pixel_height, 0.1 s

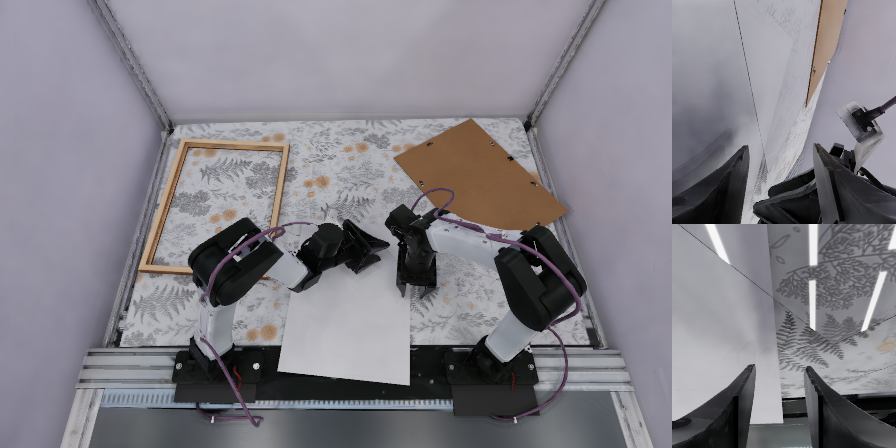R 168 932 332, 2 100 -5, 99 -2 -12, 37. L 90 915 437, 74 42 52, 35 -91 25, 49. Camera 959, -2 87 49, 100 2 0

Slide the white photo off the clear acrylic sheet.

R411291016504498503499 L379248047500499499501
